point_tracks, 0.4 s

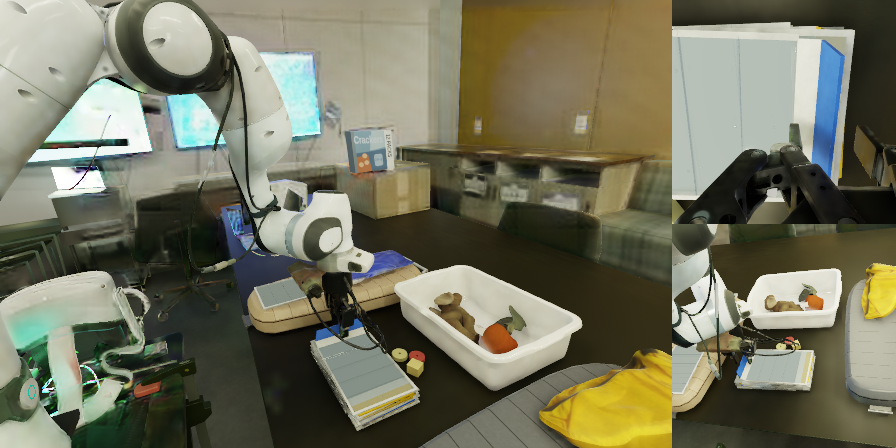R 10 258 822, 6 95 29, -39 -25 89, 45. Camera 546, -7 -95 -29
0: (337.1, 284.5, 0.786)
1: (345.6, 335.1, 0.793)
2: (335.1, 321.3, 0.850)

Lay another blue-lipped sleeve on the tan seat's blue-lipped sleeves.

0: (337.1, 284.5, 0.786)
1: (341.8, 330.1, 0.813)
2: (338.5, 325.8, 0.831)
